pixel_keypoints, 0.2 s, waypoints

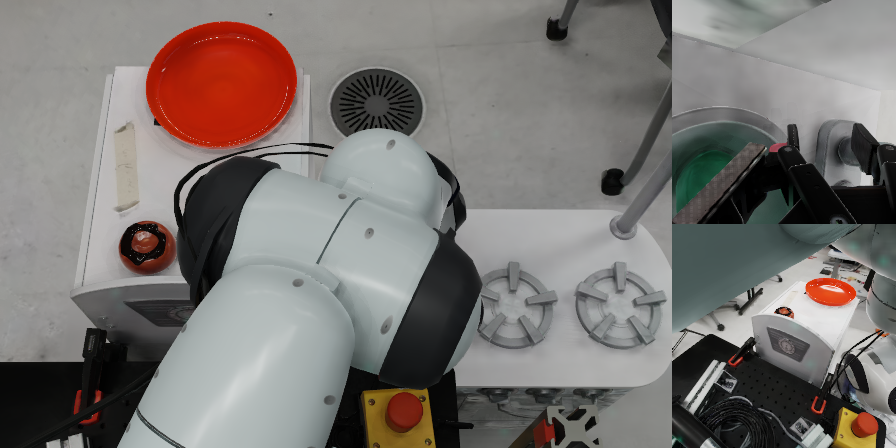R 28 75 1221, -34 -10 94, -13 -98 -15, 45. Camera 808, 0 -43 -90

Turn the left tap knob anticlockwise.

R548588502520598501515541502
